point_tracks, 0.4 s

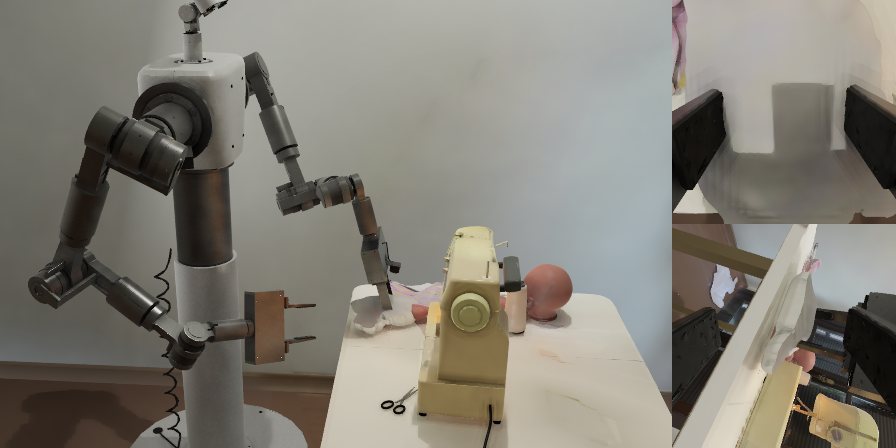R -65 237 1875, 76 0 65, -1 -100 1, 71. L 131 196 1949, 26 92 30, -10 34 -94, 59. Camera 900, 0 -94 -34
0: (268.6, 325.9, 1.797)
1: (309.3, 340.4, 1.874)
2: (308.9, 302.8, 1.875)
10: (376.3, 258.5, 1.912)
11: (387.2, 308.4, 1.912)
12: (388.3, 294.8, 1.986)

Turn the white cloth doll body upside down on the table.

0: (268.6, 325.9, 1.798)
1: (308.5, 339.7, 1.878)
2: (309.7, 302.8, 1.873)
10: (376.1, 257.4, 1.911)
11: (387.4, 303.8, 1.929)
12: (388.0, 297.2, 1.966)
